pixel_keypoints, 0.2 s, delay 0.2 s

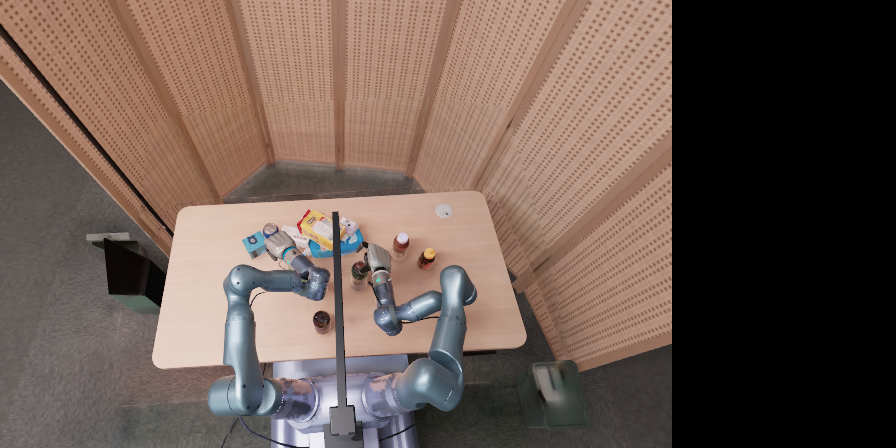R 73 125 1285, -77 18 61, 8 -93 37, 56, tips -30 87 119, -46 136 134, -46 75 91, -54 66 71, -70 68 55. L -165 101 1301, 19 38 91, -60 -69 41, 83, tips -2 76 134, 10 148 140, 18 75 88, 38 79 89, 57 85 84. Camera 1432, -2 -51 -86

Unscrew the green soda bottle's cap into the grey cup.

R511522478494555493489528487 L425562538439546532456580531t500499500i500501500
